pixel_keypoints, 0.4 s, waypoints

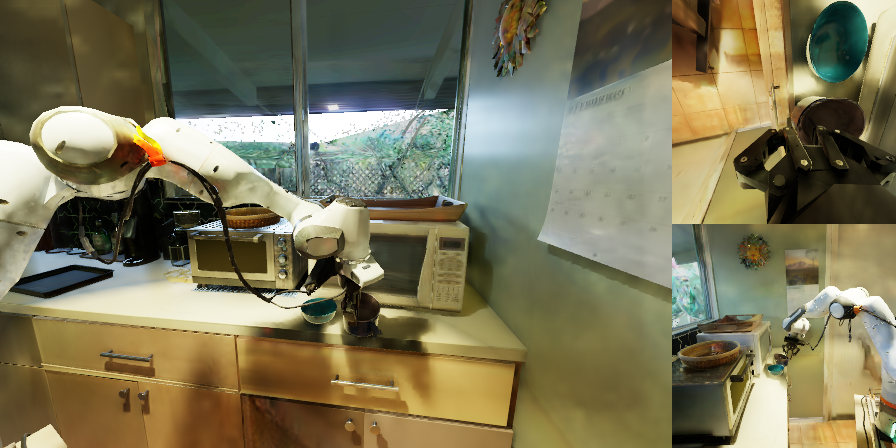R 48 261 708, 4 91 41, 24 -41 88, 31. Camera 689, 0 -98 -19

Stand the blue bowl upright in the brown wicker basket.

R519594517518660504523636514
